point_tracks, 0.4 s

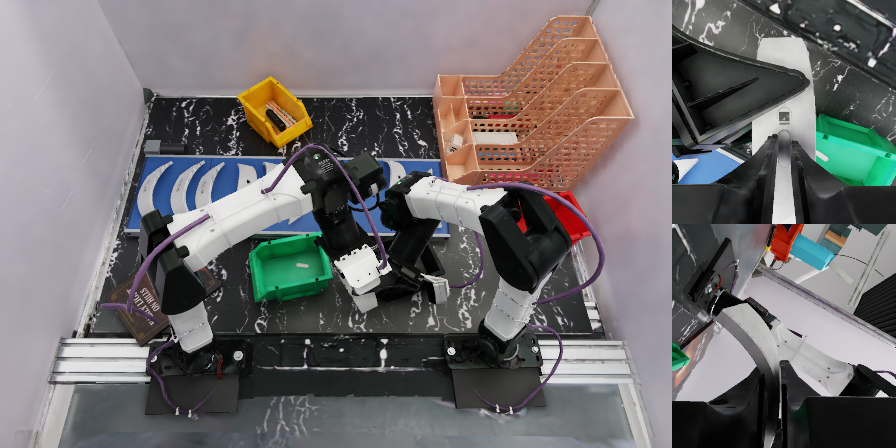R 46 124 809, -52 85 -12, 18 -2 -98, 5. L 24 77 797, 31 76 57, -87 46 -15, 8. Camera 946, 1 -49 -87
0: (393.2, 236.1, 0.823)
1: (359.1, 290.0, 0.821)
2: (362.2, 291.7, 0.797)
10: (328.0, 215.2, 0.729)
11: (342.1, 269.8, 0.795)
12: (355.5, 262.4, 0.799)

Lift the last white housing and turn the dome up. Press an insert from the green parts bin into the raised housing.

0: (392.8, 237.1, 0.829)
1: (358.9, 290.7, 0.824)
2: (361.1, 291.8, 0.805)
10: (327.9, 216.1, 0.733)
11: (343.0, 269.1, 0.800)
12: (352.4, 263.9, 0.804)
